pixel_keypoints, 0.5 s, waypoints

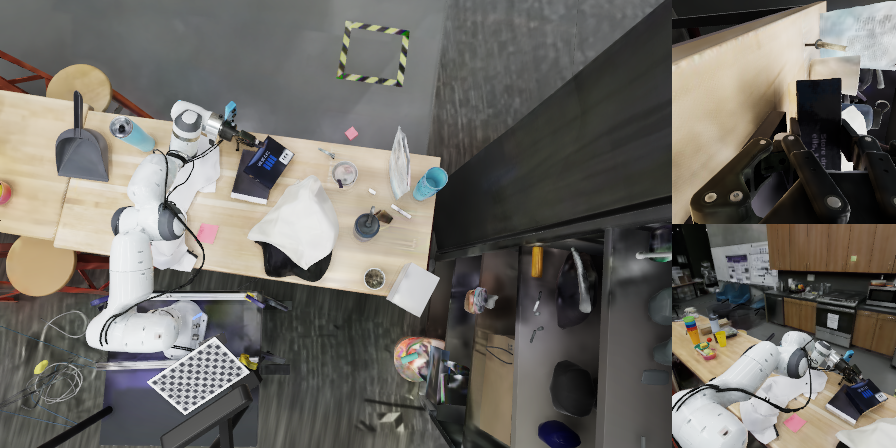R -298 -315 1386, 90 35 26, 27 3 -96, 39. Camera 1397, -1 -13 -99

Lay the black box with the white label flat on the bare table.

R397362492426382479426380505
